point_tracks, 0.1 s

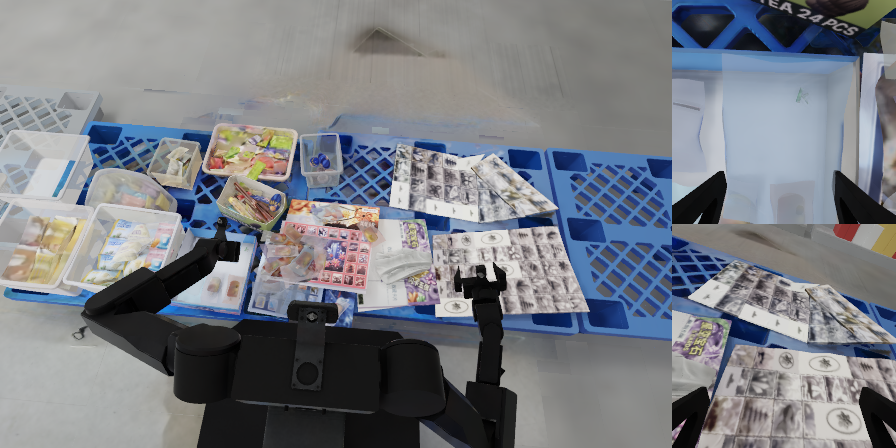R 433 135 1213, 8 -68 73, 96 -14 -24, 99. L -366 94 1338, 7 13 99, 99 7 -8, 68. Camera 1348, 2 -46 -89
0: (483.9, 299.5, 1.125)
1: (456.3, 269.9, 1.227)
2: (496.7, 265.5, 1.199)
10: (215.4, 249.5, 1.219)
11: (241.0, 252.7, 1.335)
12: (216.0, 250.7, 1.341)

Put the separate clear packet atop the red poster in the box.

10: (219.2, 257.9, 1.267)
11: (242.7, 261.6, 1.382)
12: (219.9, 260.1, 1.388)
